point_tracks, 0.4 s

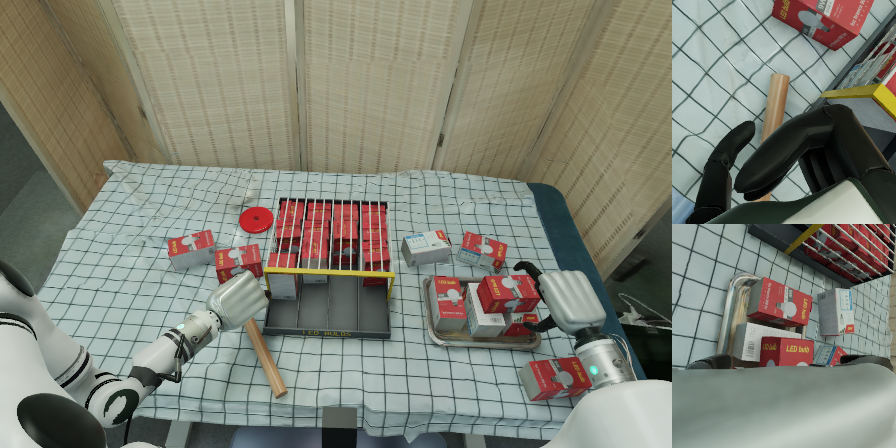R 359 139 747, -46 19 87, -11 -98 15, 96, tips -16 72 137, -24 156 139, -30 84 91, -39 83 66, -55 82 58. L -192 166 813, -12 34 93, 77 -56 30, 53, tips 1 86 129, 17 131 148, 20 81 84, 34 84 73, 49 86 63. Camera 827, 2 -66 -75
0: (587.9, 295.2, 0.643)
1: (529.5, 328.0, 0.738)
2: (518.6, 266.6, 0.756)
3: (-0.016, 0.072, 0.137)
4: (-0.024, 0.156, 0.139)
5: (-0.030, 0.084, 0.091)
6: (-0.039, 0.083, 0.066)
7: (-0.055, 0.082, 0.058)
10: (237.1, 293.8, 0.701)
11: (258.6, 293.2, 0.824)
12: (228.8, 315.0, 0.802)
13: (0.001, 0.086, 0.129)
14: (0.017, 0.131, 0.148)
15: (0.020, 0.081, 0.084)
16: (0.034, 0.084, 0.073)
17: (0.049, 0.086, 0.063)

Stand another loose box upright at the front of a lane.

10: (219.7, 270.4, 0.711)
11: (244.3, 274.4, 0.837)
12: (213.6, 309.8, 0.796)
13: (0.002, 0.082, 0.133)
14: (0.017, 0.138, 0.149)
